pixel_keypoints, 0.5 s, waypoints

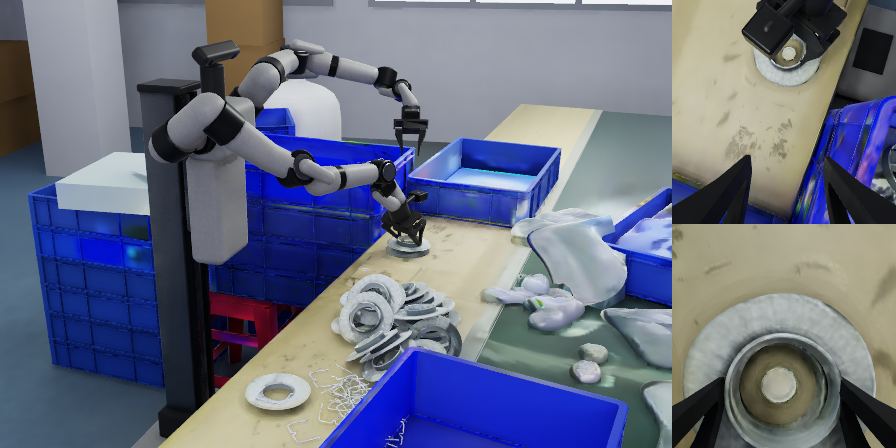R 208 42 2154, 31 72 62, 74 23 -64, 70. L 220 -214 2226, -3 99 -14, -100 -2 7, 44. Camera 801, 0 -94 -34

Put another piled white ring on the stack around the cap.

R561473498557512501587526495 L574334500562392500586393500
